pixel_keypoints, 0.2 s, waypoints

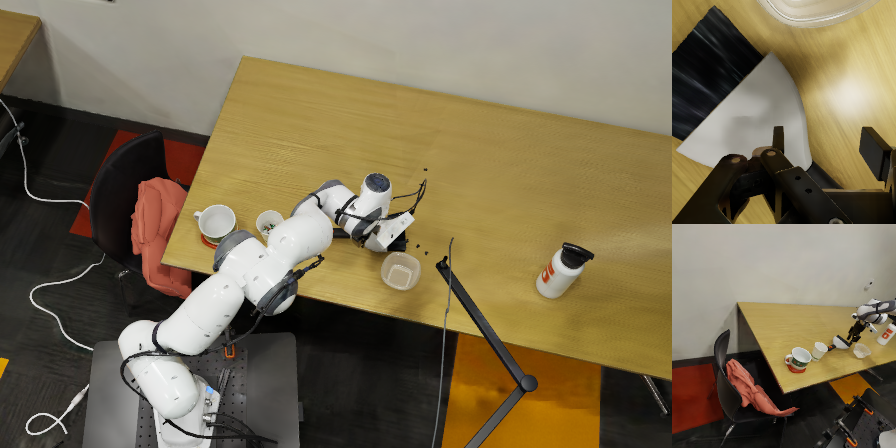R 103 46 2026, -2 47 88, -70 63 -35, 60. Camera 1928, 0 -45 -89

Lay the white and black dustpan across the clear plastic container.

R526489505531499507518532504
